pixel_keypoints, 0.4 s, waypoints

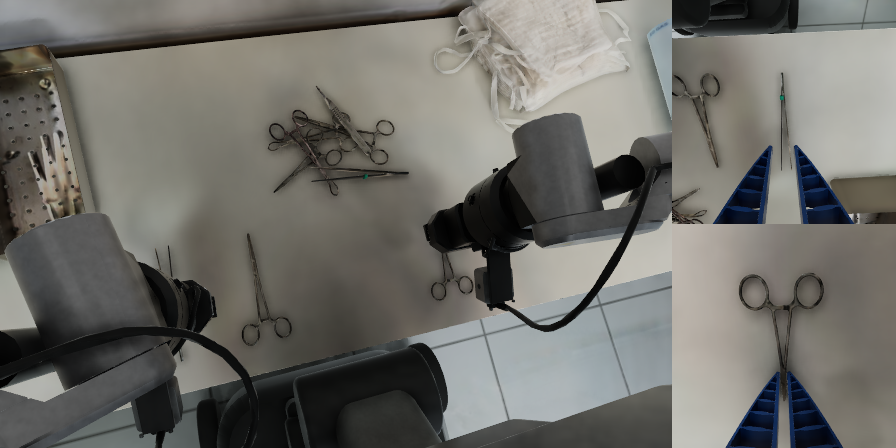R 162 16 741, -18 21 96, -96 18 -22, 7. L -207 103 589, -16 18 97, -97 17 -19, 21. Camera 703, 18 -19 -97

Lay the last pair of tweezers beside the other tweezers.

R644490491618513494596519491 L315617505317628503355616504
